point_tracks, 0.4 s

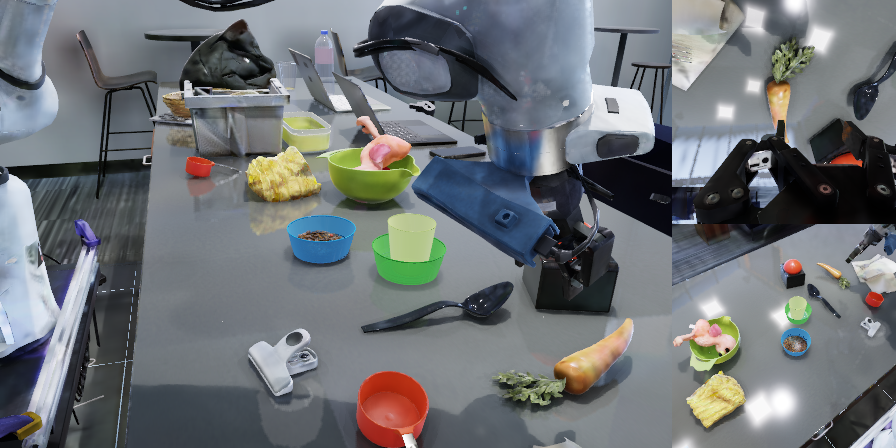R 223 52 620, 28 72 64, -51 -45 73, 60. Camera 435, 1 -93 -38
0: (540.6, 187.3, 0.543)
1: (577.8, 293.4, 0.590)
2: (519.1, 254.9, 0.649)

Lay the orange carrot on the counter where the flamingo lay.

done
